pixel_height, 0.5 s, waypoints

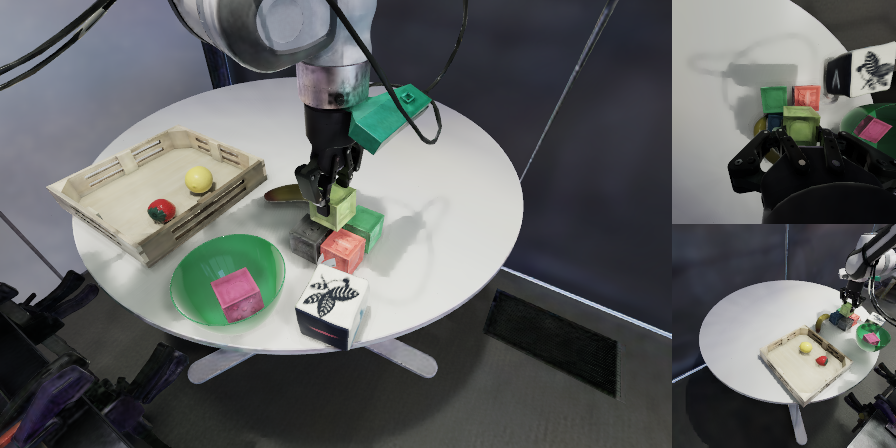R 0 341 399, 1 100 -3, -58 -2 -81, 49. Camera 446, 1 70 71, 100 -1 0

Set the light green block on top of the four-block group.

R335207088503500502460
